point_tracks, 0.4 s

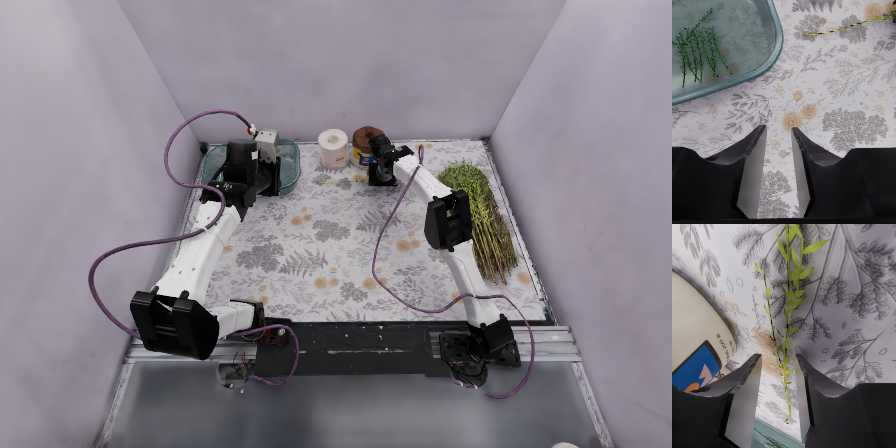R 130 -166 1066, 3 6 100, -1 100 -6, 29. L -169 -117 800, 19 -39 90, 98 18 -13, 22. Camera 850, -3 -51 -86
0: (374.8, 170.5, 0.946)
1: (371.6, 171.8, 1.067)
2: (371.5, 185.0, 1.065)
10: (255.2, 194.5, 0.691)
11: (281.8, 182.6, 0.797)
12: (267.1, 180.2, 0.802)

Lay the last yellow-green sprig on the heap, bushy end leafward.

0: (374.8, 172.3, 0.954)
1: (371.7, 174.1, 1.075)
2: (371.7, 187.2, 1.071)
10: (255.1, 194.5, 0.691)
11: (281.8, 182.6, 0.797)
12: (267.0, 180.1, 0.802)
